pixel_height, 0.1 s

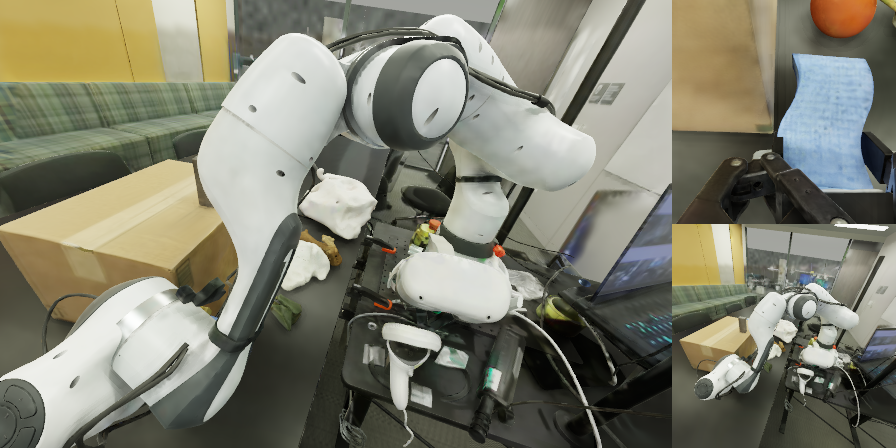R -212 548 301, 7 77 64, 99 1 -12, 64. Camera 614, 8 53 85, 99 -15 0

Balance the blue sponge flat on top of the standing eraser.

R203349073501502498460
